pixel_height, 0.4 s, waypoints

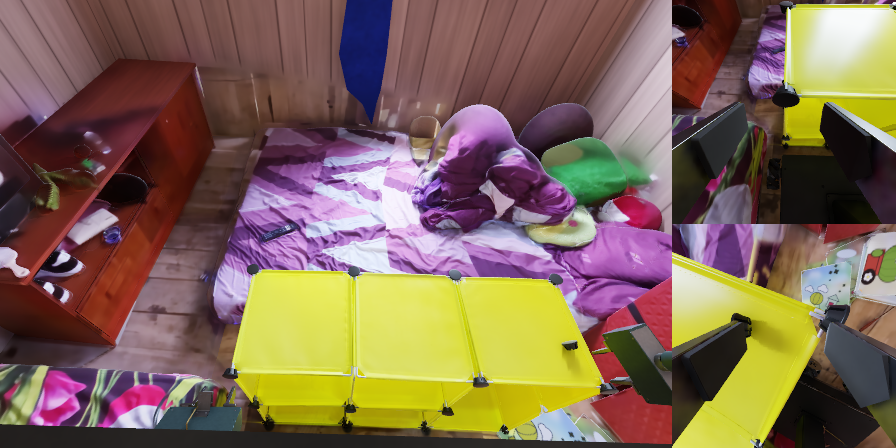R 687 815 254, 7 96 26, 31 23 -92, 60. L -262 830 190, 0 66 75, 100 0 0, 59. Base. Camera 887, 1 76 66, 100 -2 0

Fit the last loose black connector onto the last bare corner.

R599353072484564510501 L218394057500500500501 B500500500
